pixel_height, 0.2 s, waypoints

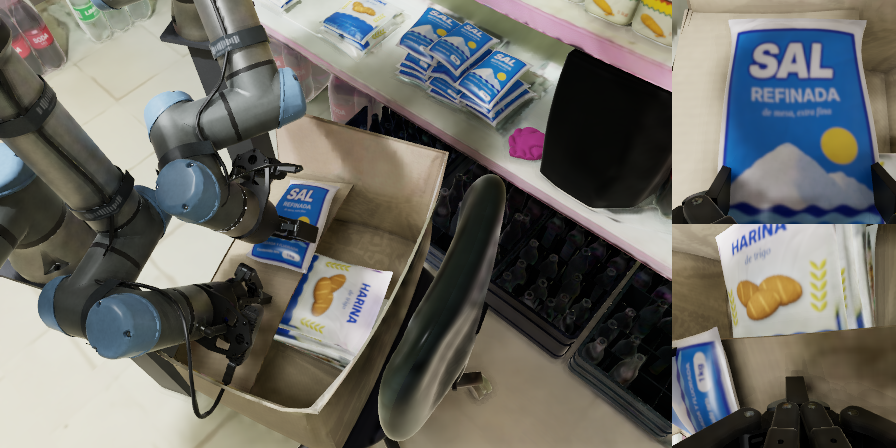R -201 874 418, 38 79 48, -39 61 -69, 0. L -161 874 538, 29 90 32, 92 -18 -34, 87. Camera 1222, -8 84 53, 100 9 0

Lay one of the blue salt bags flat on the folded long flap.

R263298347500500500501 L289233350500500500500
